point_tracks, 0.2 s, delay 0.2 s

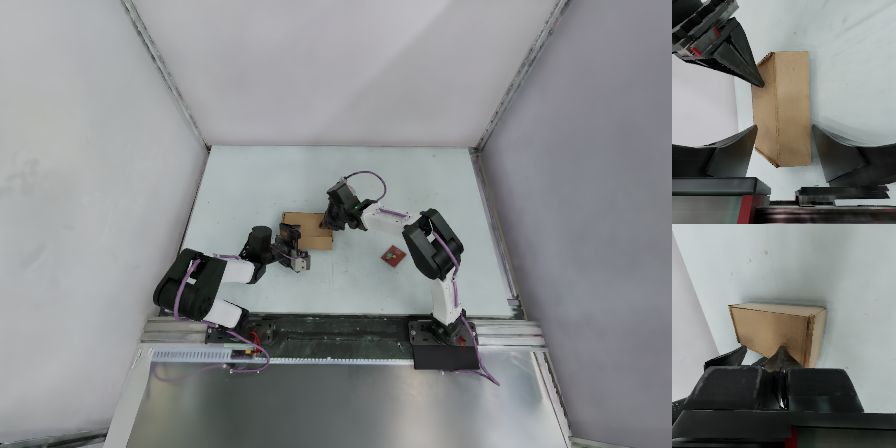R -46 0 1062, -47 -1 88, 84 31 45, 0. L -129 54 1052, 72 -21 66, -5 94 35, 88. Camera 985, -1 -50 -87
0: (339.4, 224.4, 0.957)
1: (320.2, 223.1, 1.058)
2: (325.1, 224.9, 1.067)
10: (268.0, 248.8, 0.972)
11: (298.2, 253.9, 1.070)
12: (298.4, 225.0, 1.033)

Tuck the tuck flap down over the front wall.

0: (339.6, 224.8, 0.959)
1: (321.0, 224.0, 1.062)
2: (326.0, 225.7, 1.070)
10: (267.3, 244.2, 0.968)
11: (297.4, 247.2, 1.069)
12: (296.5, 218.6, 1.026)
